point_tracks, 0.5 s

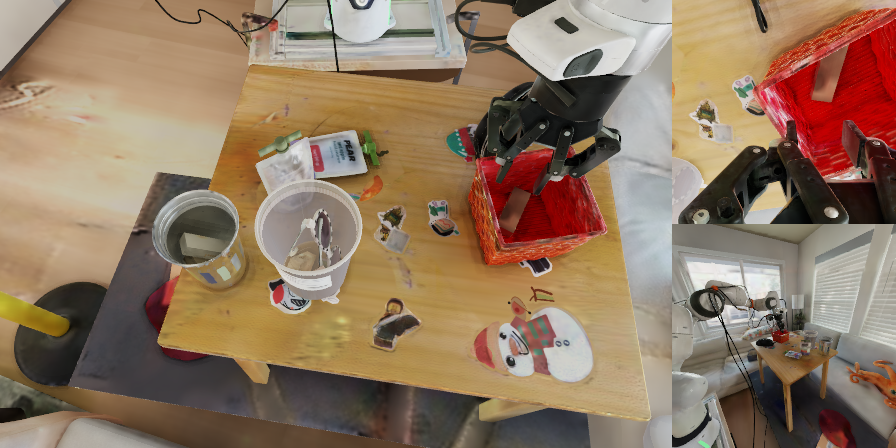R 227 -57 528, -8 60 80, 93 33 -16, 42. Camera 557, -1 -46 -89
0: (570.9, 96.0, 0.433)
1: (495.9, 169.6, 0.534)
2: (546.3, 185.7, 0.523)

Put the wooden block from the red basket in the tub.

0: (590.5, 109.5, 0.434)
1: (508.2, 172.0, 0.540)
2: (555.1, 194.8, 0.528)
